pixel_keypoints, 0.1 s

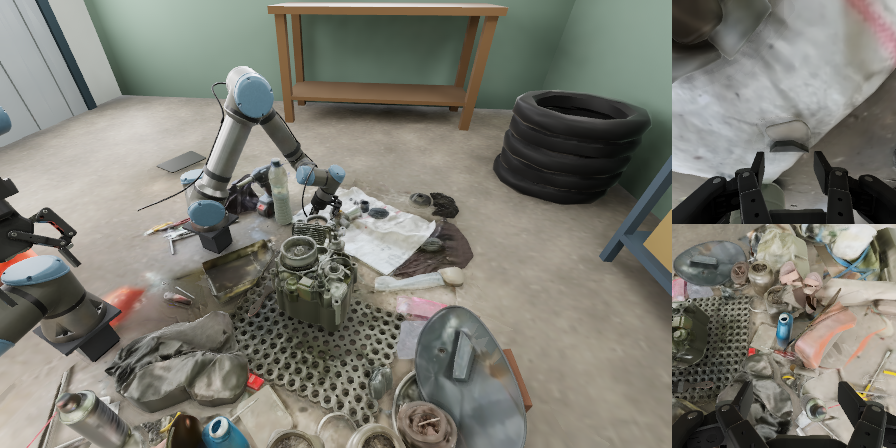R -459 98 493, 42 82 38, -45 56 -70, 87. L -128 -10 1455, -42 67 61, -16 61 -78, 55. Camera 926, 0 -79 -61

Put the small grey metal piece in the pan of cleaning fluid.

L483473504472502515474496493
